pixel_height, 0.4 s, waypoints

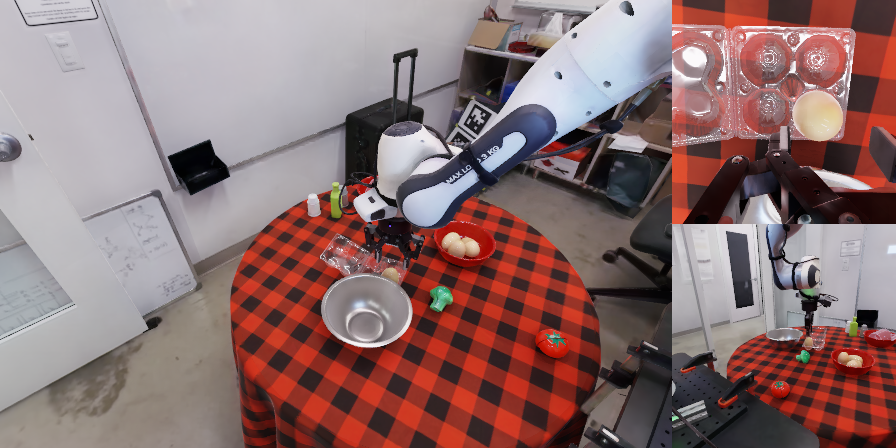R 111 608 601, 0 100 0, 90 0 -43, 61. Camera 699, -2 63 78, 100 4 0

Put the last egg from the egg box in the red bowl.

R388275045500501500500
